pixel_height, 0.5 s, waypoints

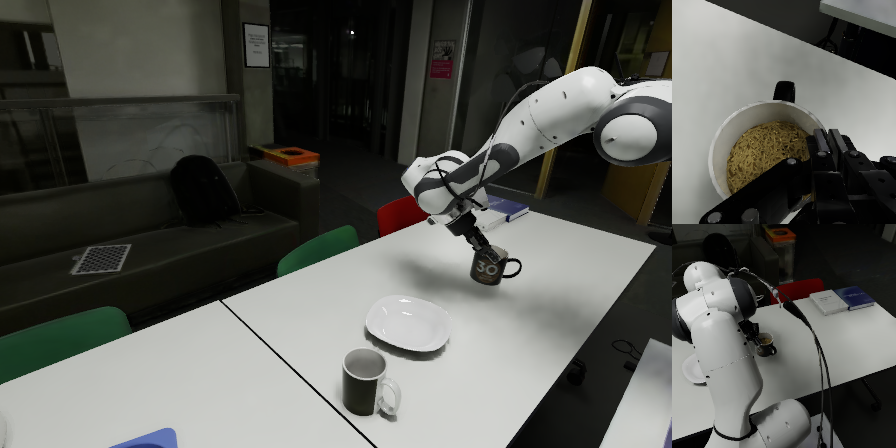R 447 469 917, 73 66 -19, -25 0 -97, 6. Camera 629, 1 39 92, 100 -3 0

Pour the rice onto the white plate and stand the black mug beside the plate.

R463268180492482511494
